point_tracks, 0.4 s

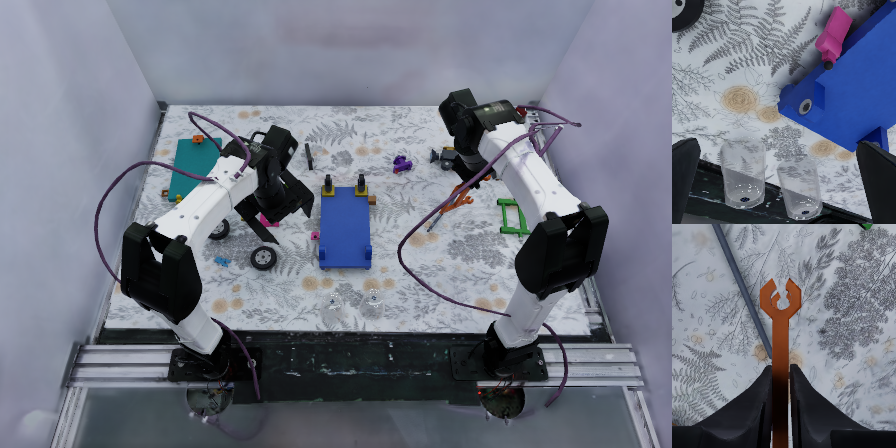R 303 -94 919, 47 17 87, 50 75 -42, 8. L -104 1 922, 5 36 93, 74 -64 20, 87. Camera 937, -1 -50 -86
0: (461.9, 165.5, 0.815)
1: (469.4, 176.7, 0.925)
2: (477.5, 185.7, 0.913)
10: (279.3, 202.4, 0.810)
11: (307.1, 209.0, 0.933)
12: (270.2, 240.1, 0.911)

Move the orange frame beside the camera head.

0: (438.6, 150.5, 0.834)
1: (436.4, 158.1, 0.952)
2: (444.1, 162.4, 0.947)
10: (241.0, 200.7, 0.843)
11: (276.1, 217.1, 0.959)
12: (245.9, 252.6, 0.915)
